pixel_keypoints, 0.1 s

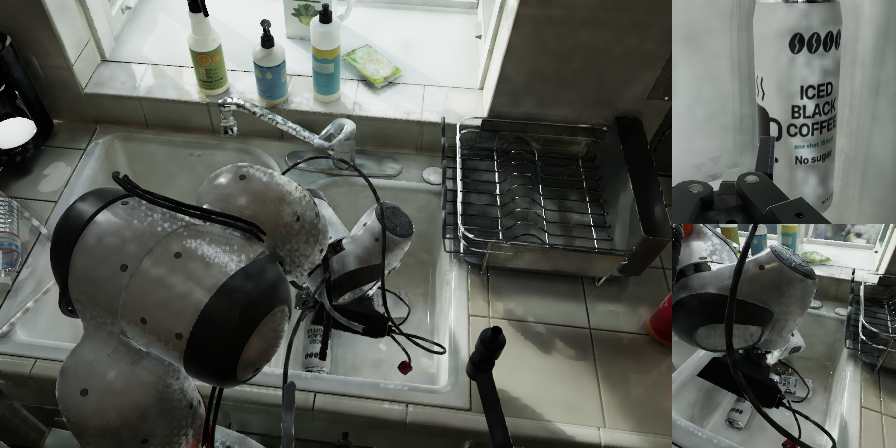R -27 184 1119, -33 56 76, -94 -26 -21, 71. Camera 919, 0 -61 -79

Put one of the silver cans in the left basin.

R511604518514654516468640516
